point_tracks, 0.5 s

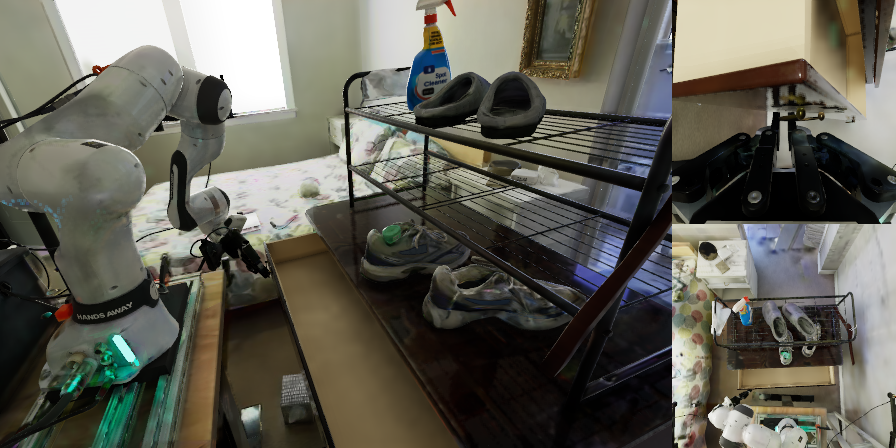R -218 149 1001, 74 57 -35, 9 -60 -79, 11. Camera 444, -9 -90 -44
0: (240.0, 249.2, 1.043)
1: (265.5, 275.0, 1.013)
2: (264.7, 270.1, 0.989)

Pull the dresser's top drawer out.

0: (234.8, 248.0, 1.031)
1: (259.7, 273.9, 0.998)
2: (259.1, 270.9, 0.982)
